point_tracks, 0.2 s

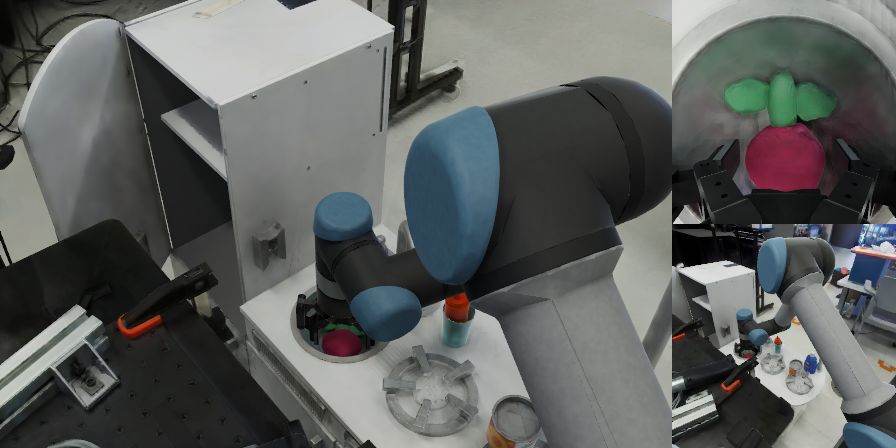R 10 181 1157, 1 67 75, 100 7 -7, 73. Camera 914, 0 -71 -70
0: (342.6, 293.3, 1.068)
1: (313.2, 336.4, 1.161)
2: (372.1, 341.1, 1.154)

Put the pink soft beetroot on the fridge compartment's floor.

0: (342.5, 293.3, 1.068)
1: (313.1, 336.3, 1.161)
2: (371.9, 341.0, 1.154)
